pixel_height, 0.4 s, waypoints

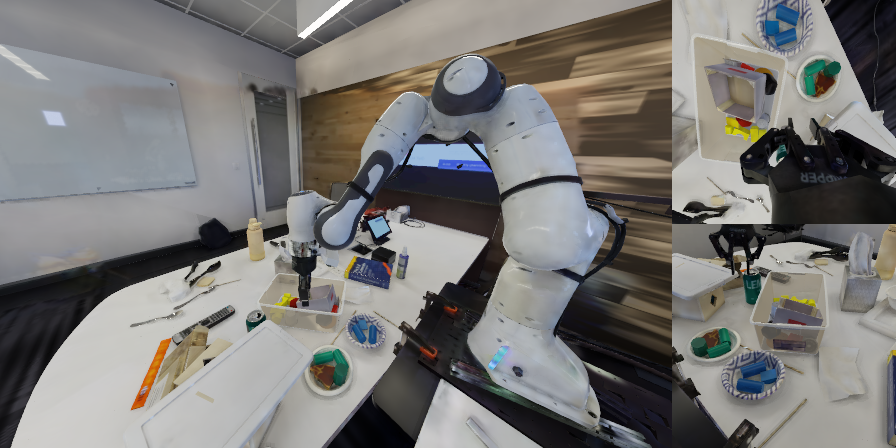R -82 447 509, 2 100 -5, 5 -5 -100, 35. Camera 649, 1 34 94, 100 -3 0

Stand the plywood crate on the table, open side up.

R306283171475520465501
